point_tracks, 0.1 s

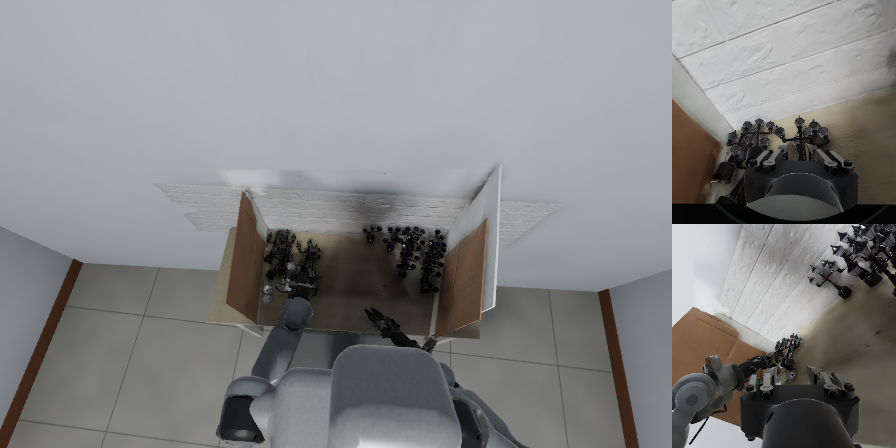R 121 306 1250, -66 -57 50, 53 12 84, 48. L -122 147 1390, 0 -52 85, 96 25 15, 27. Camera 1394, 0 -40 -92
0: (395.4, 335.2, 1.191)
1: (365.8, 311.5, 1.222)
2: (374.5, 309.8, 1.279)
10: (302.2, 281.7, 1.288)
11: (310.6, 262.8, 1.393)
12: (299.0, 260.0, 1.386)

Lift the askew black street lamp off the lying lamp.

0: (393.7, 336.0, 1.198)
1: (364.2, 312.7, 1.227)
2: (371.6, 311.3, 1.282)
10: (303.5, 279.6, 1.298)
11: (311.2, 261.2, 1.404)
12: (300.5, 258.6, 1.398)
